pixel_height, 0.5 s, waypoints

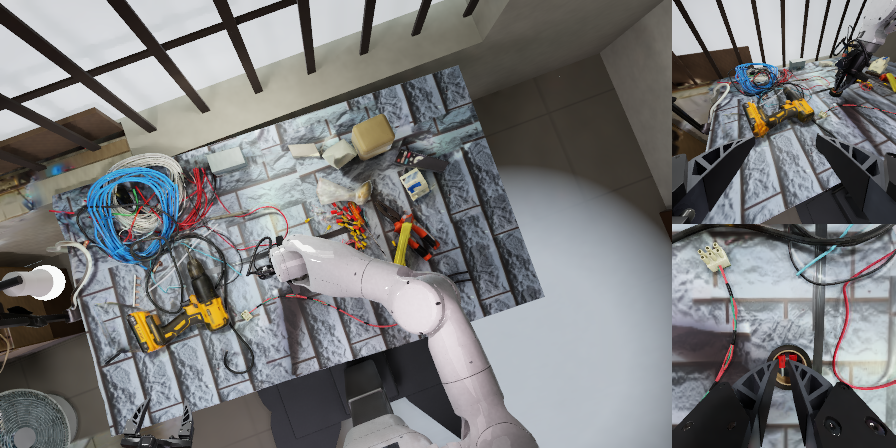R -126 1433 9, -19 98 -7, -32 0 95, 12. L -385 1276 -305, 1 61 80, 100 2 -3, 90. Camera 1464, 0 100 8, 100 0 0

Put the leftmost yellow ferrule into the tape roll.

R300238060507488504506
